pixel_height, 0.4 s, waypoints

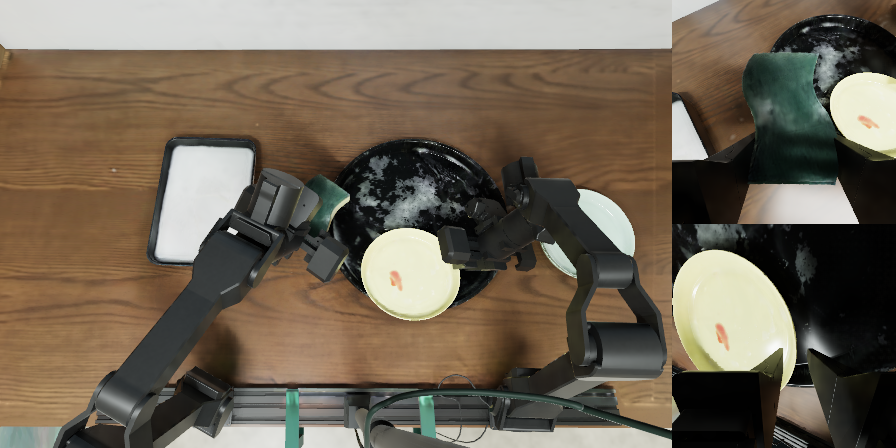R 232 863 215, -39 90 -17, 92 40 1, 22. L -50 754 257, 33 82 46, 81 1 -59, 56. Camera 910, 0 95 32, 100 0 0

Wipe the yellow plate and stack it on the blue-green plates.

R458270031500500500478 L307225156500500500496
